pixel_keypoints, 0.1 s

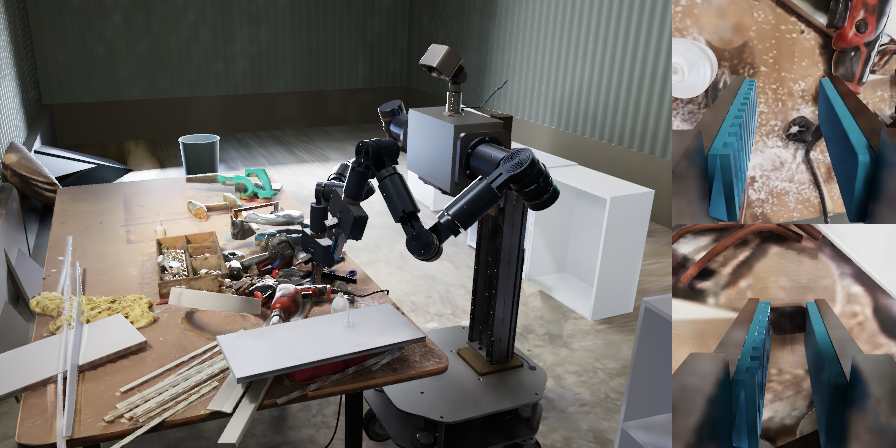R -63 188 1986, -5 94 33, -44 -32 84, 13. L 0 75 1743, -25 86 45, -34 -51 79, 23. Camera 881, 0 -94 -34

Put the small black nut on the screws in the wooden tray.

R482516494483570495480566491 L511485501498534499502545503
